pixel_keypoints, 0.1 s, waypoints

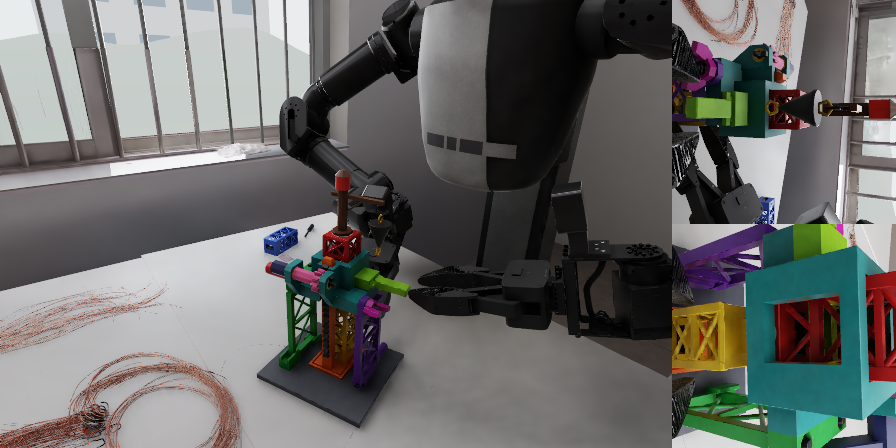R 15 167 678, -44 74 -51, -87 -19 46, 55. L 120 90 557, -84 4 55, 51 -32 80, 37. Camera 479, 1 -93 -38

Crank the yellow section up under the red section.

R539554510530643513495626509 L675601500589583497578608503
